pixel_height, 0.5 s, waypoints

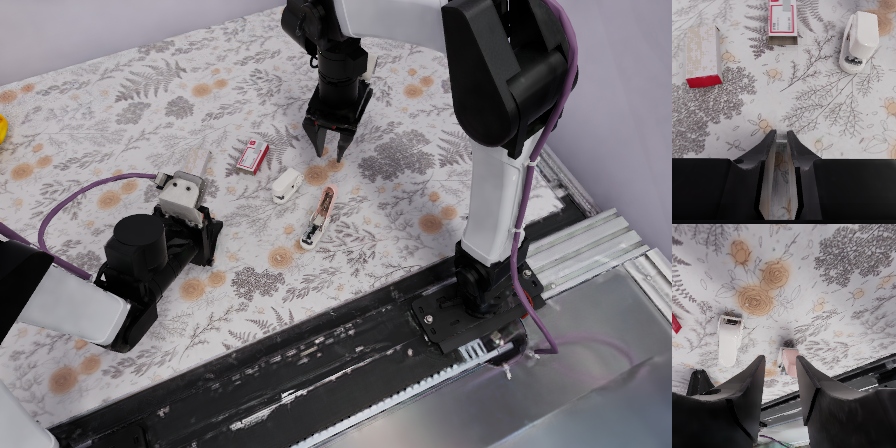R -8 601 463, 0 100 2, 95 1 -32, 31. L -204 669 364, 31 36 88, 94 0 -33, 11. Camera 690, 0 88 47, 100 0 0

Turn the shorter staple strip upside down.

R331149089500500500501 L212221029496500501493
